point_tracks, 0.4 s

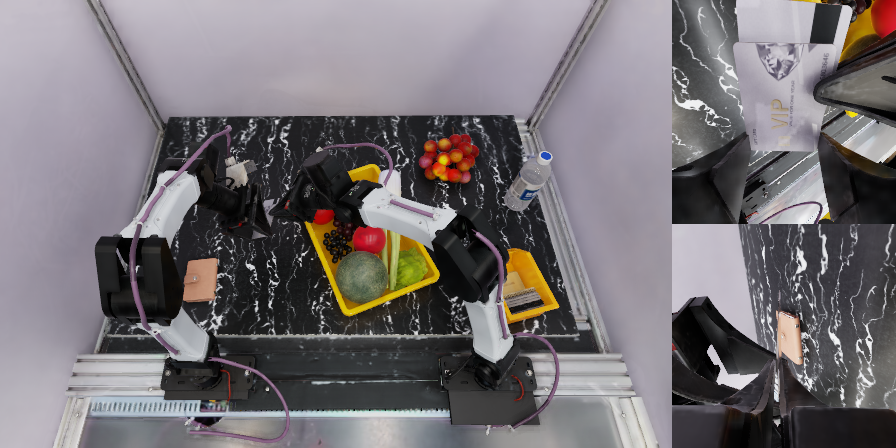R -138 -30 951, -75 -2 66, 58 47 67, 2. L -176 17 943, 59 30 75, 80 -17 -57, 53. Camera 963, -1 -50 -86
0: (313.2, 210.8, 0.872)
1: (273.1, 208.5, 0.944)
2: (279.5, 213.2, 0.959)
10: (216.8, 214.8, 0.854)
11: (270.6, 229.1, 0.922)
12: (248.3, 234.0, 0.964)

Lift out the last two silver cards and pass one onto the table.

0: (313.1, 211.1, 0.872)
1: (273.4, 209.2, 0.945)
2: (279.3, 213.4, 0.958)
10: (212.1, 219.1, 0.855)
11: (264.9, 233.3, 0.926)
12: (244.6, 237.9, 0.963)
